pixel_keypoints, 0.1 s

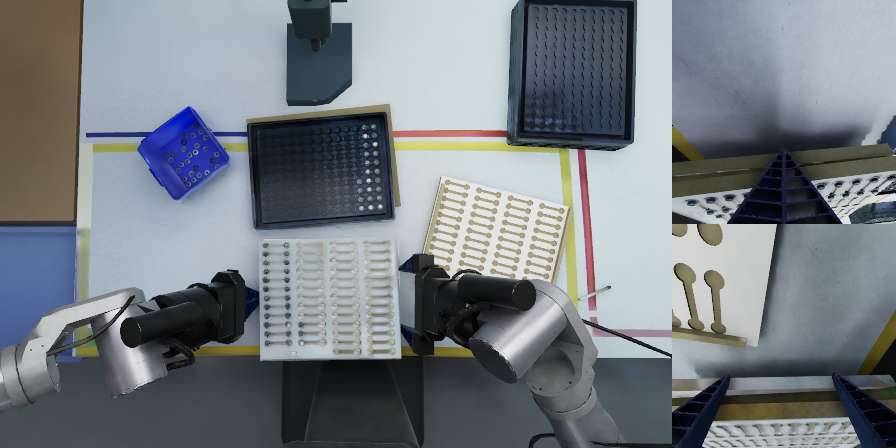R 126 140 724, -29 5 96, -1 100 -5, 103. L -146 139 732, 38 -2 93, 1 -100 -3, 0. Camera 765, -3 -4 -100

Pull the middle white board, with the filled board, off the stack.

R589625507554561503554658505 L393630505435599501435615501
